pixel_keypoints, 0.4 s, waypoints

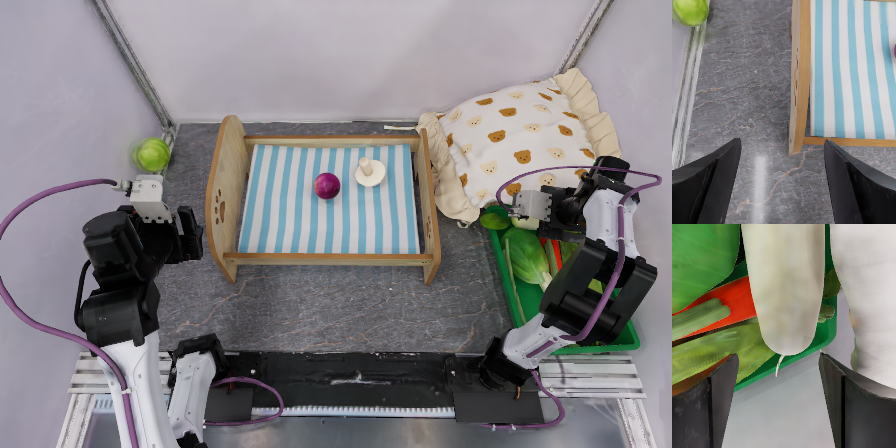R 534 -8 950, 5 12 99, 15 -98 11, 67. L -289 9 751, 3 -56 83, 100 0 -3, 67. Camera 949, -3 -50 -87

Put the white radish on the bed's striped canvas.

R744491552716519550720471542 L319571500370507500321507500
